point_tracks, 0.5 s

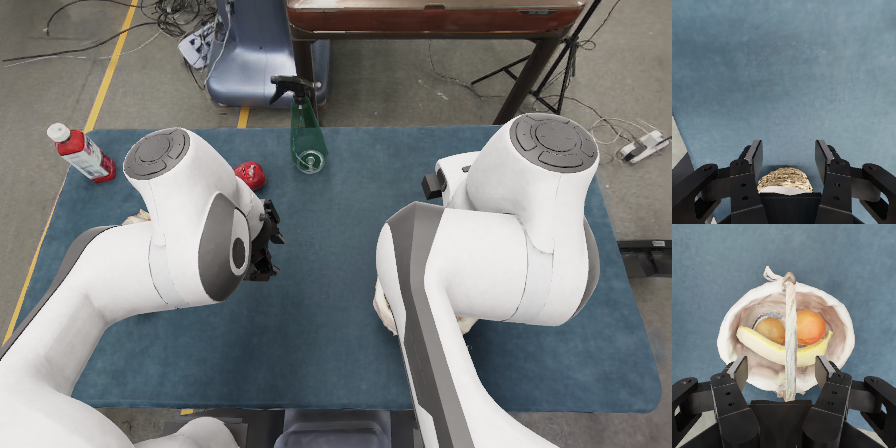R 178 55 606, 1 38 93, 97 -21 8, 60. L -109 53 658, 20 37 91, 11 -93 36, 47. Camera 852, -3 -39 -92
0: (470.0, 231.5, 0.495)
1: (422.3, 263.3, 0.603)
2: (469.2, 252.7, 0.609)
10: (245.7, 229.3, 0.550)
11: (277.1, 236.2, 0.670)
12: (270.7, 272.4, 0.646)

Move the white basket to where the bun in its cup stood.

0: (477.2, 227.3, 0.474)
1: (428.2, 262.3, 0.582)
2: (477.1, 250.9, 0.587)
10: (245.7, 229.4, 0.550)
11: (277.1, 236.3, 0.670)
12: (270.7, 272.5, 0.646)
